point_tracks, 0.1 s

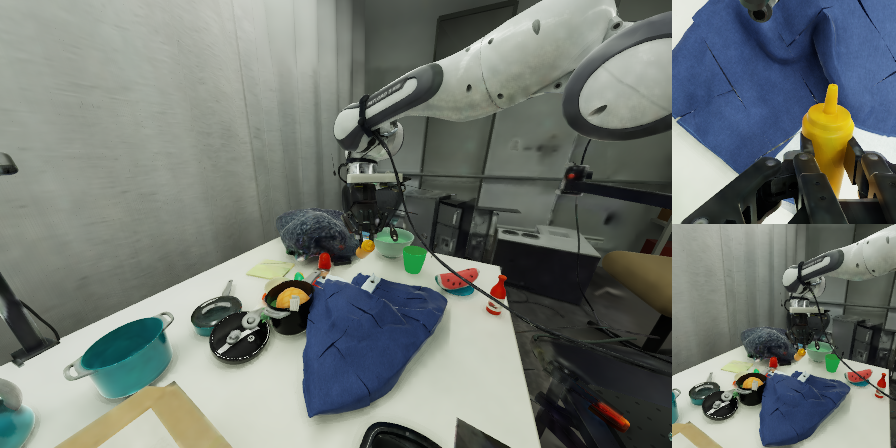R 84 56 594, 5 99 -12, -99 3 -16, 26. Camera 410, -1 -94 -33
0: (363.6, 201.8, 0.609)
1: (374.3, 243.8, 0.598)
2: (358.4, 244.5, 0.591)

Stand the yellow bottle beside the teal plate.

0: (376.9, 201.9, 0.594)
1: (388.5, 244.4, 0.571)
2: (381.5, 245.3, 0.566)
